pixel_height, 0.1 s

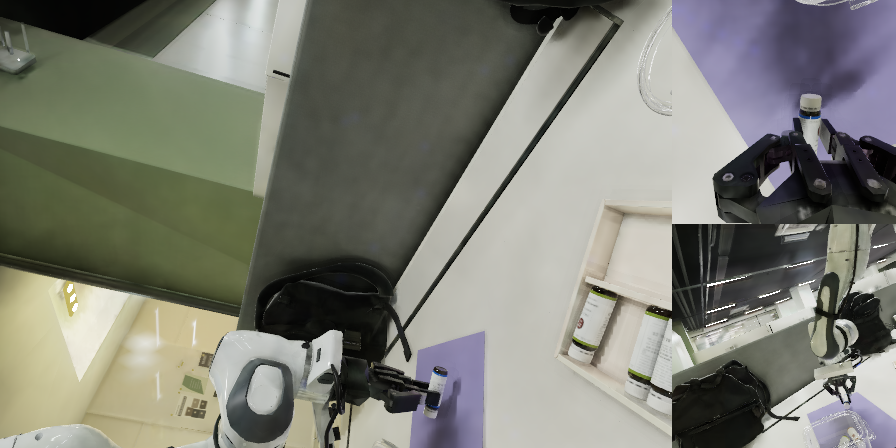R -495 302 463, 0 100 2, -44 -2 90, 22. Camera 350, -45 13 88, 28 96 0

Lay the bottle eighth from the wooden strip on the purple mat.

R432396039498501500478
